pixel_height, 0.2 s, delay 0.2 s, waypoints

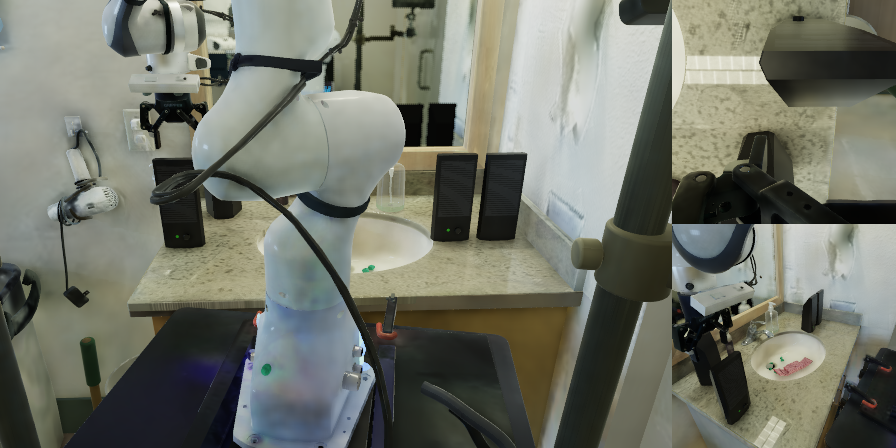R -357 308 1126, -2 100 4, -100 -2 -5, 87. Camera 526, 0 40 91, 100 0 0

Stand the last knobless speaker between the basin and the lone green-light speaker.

R198136235498500499501
